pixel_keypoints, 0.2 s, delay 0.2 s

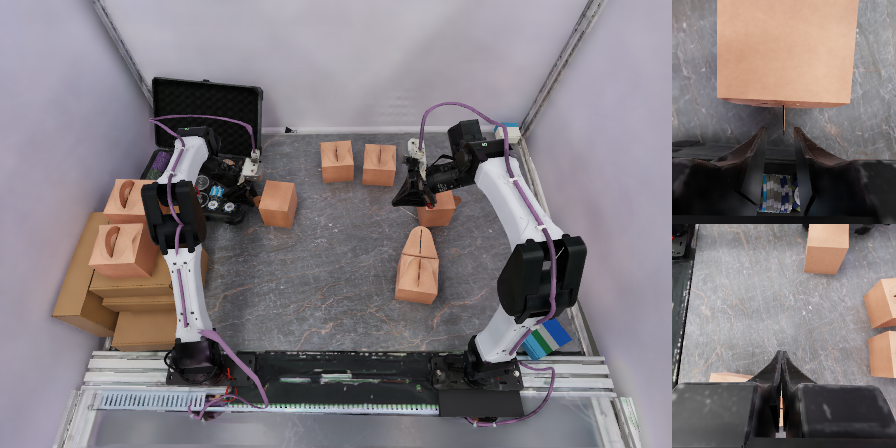R 135 -53 857, -89 22 41, 3 -85 53, 0. L -233 -72 1074, 72 41 56, -10 86 -51, 27. Camera 952, -2 -50 -87

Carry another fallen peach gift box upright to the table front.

R613445500 L384435506420475507423459502
